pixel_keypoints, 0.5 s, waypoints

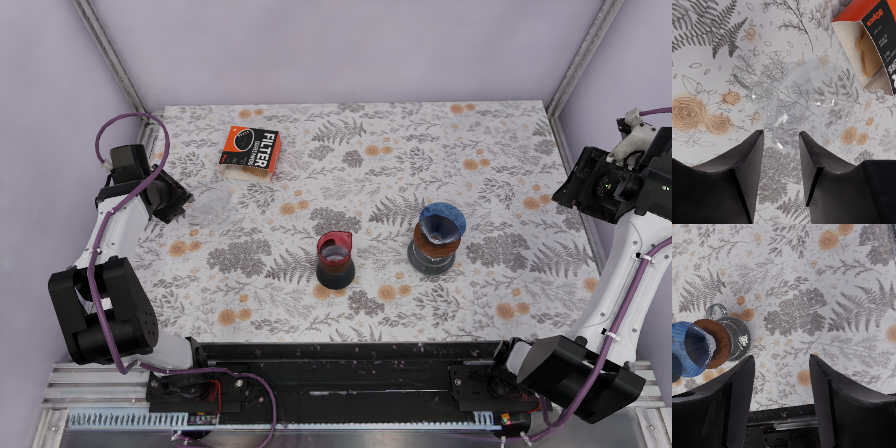R 415 -45 790, 1 -25 97, 94 32 7, 47. L -339 -47 995, -4 -13 99, 67 -74 -7, 30. Camera 953, -2 -51 -86

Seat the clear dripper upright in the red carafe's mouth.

R773484500717454500750470500 L342484541361466537349488535
